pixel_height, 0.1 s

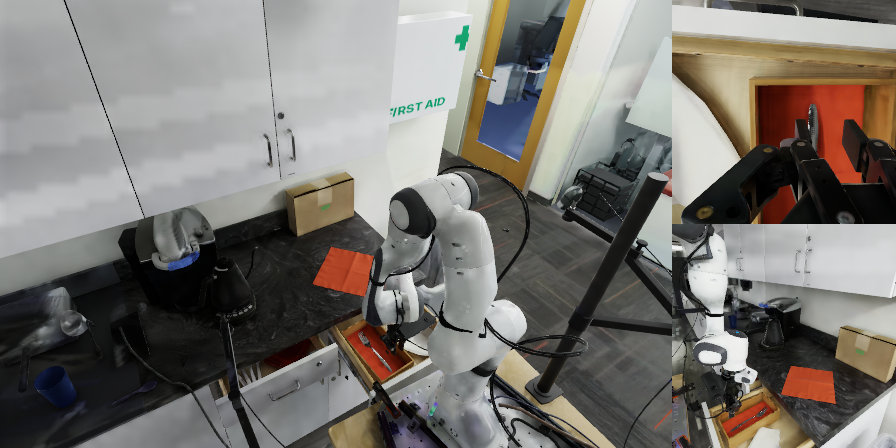R 213 1174 819, 6 99 -15, -83 -4 -55, 31. Camera 1360, 0 61 80, 100 0 0

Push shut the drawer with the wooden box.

R408358204487505495499
